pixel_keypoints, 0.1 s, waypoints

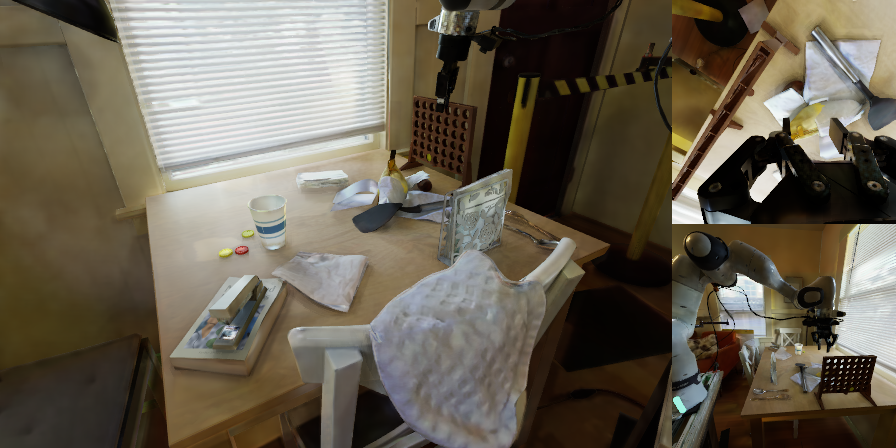R 282 -312 949, -3 84 54, -45 47 -76, 47. Camera 441, -6 -88 -47

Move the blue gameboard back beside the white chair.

R616236539613304535599311545
